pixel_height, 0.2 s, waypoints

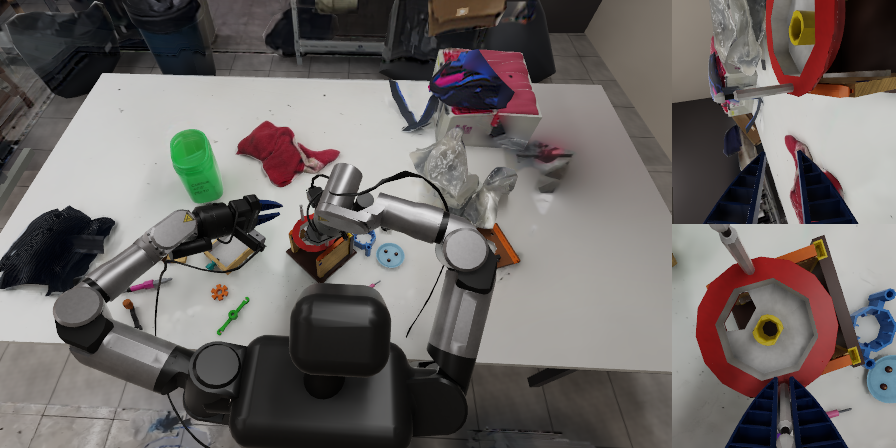R -29 882 530, -12 96 25, 90 0 43, 10. L -171 865 623, 75 43 50, -34 90 -25, 27. Camera 1051, 0 83 55, 100 0 0

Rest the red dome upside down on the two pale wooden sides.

R327241163500500500490 L276209186500500500501
